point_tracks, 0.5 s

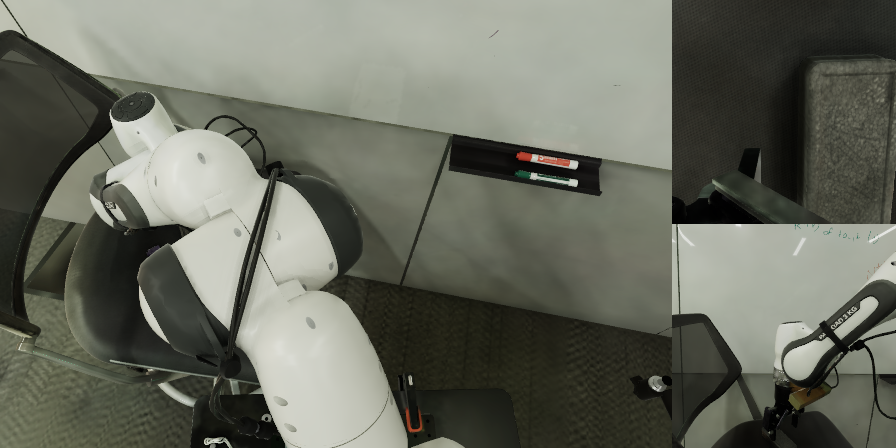R -316 -23 1091, -1 47 89, -93 33 -18, 85. Camera 992, 1 -46 -89
0: (172.6, 183.2, 0.985)
1: (212.0, 205.5, 1.101)
2: (164.0, 221.2, 1.082)

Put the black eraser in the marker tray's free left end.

0: (171.2, 183.8, 0.987)
1: (210.7, 205.4, 1.103)
2: (162.7, 221.3, 1.084)
